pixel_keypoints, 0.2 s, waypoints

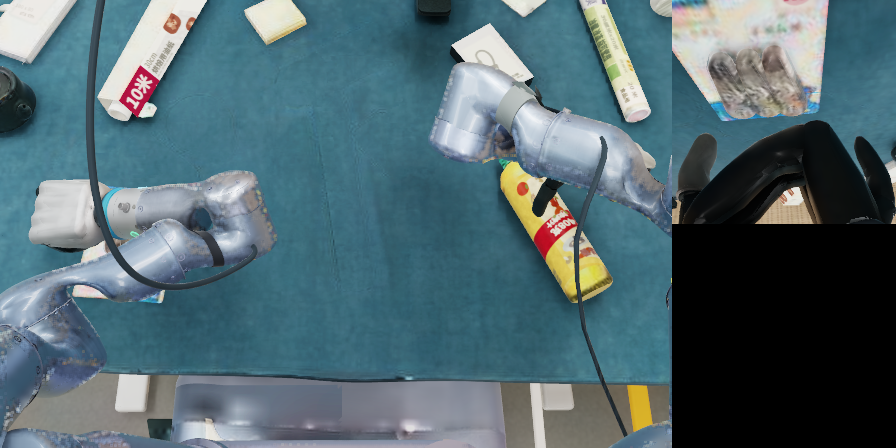R 301 -36 828, -24 37 90, 86 -35 38, 104, tips -30 70 130, -37 163 128, -35 80 77, -48 80 63, -63 76 56. L -315 -16 860, 8 -14 99, -98 -19 5, 102, tips 19 71 130, 30 163 131, 34 76 83, 44 79 65, 61 78 58. Camera 849, -1 -41 -91

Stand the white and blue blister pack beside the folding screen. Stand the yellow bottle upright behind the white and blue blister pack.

R785388515690480512762441510 L232504518231480516318496516
